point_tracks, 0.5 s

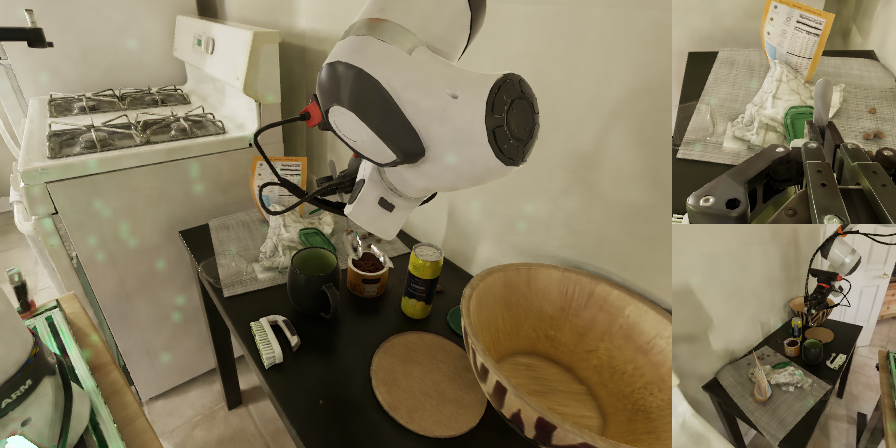R 4 -63 581, -38 4 92, 89 -25 38, 10. Camera 512, 4 -85 -53
0: (373.1, 173.4, 0.470)
1: (330.1, 187.8, 0.576)
2: (346.0, 184.0, 0.587)

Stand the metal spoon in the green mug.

0: (342.2, 177.2, 0.494)
1: (308.2, 180.2, 0.600)
2: (319.1, 178.2, 0.608)
